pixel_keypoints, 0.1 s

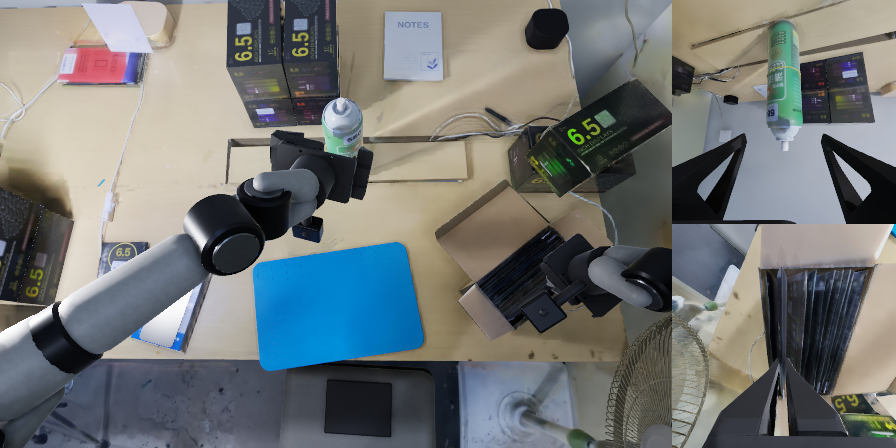R 351 96 627, 2 30 95, -58 -78 26, 7. L -8 -114 579, 23 -55 80, -96 -24 11, 89. Camera 750, -4 -29 -96

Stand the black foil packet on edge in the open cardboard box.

R764570512722598511714583508 L471443500459372500533397499
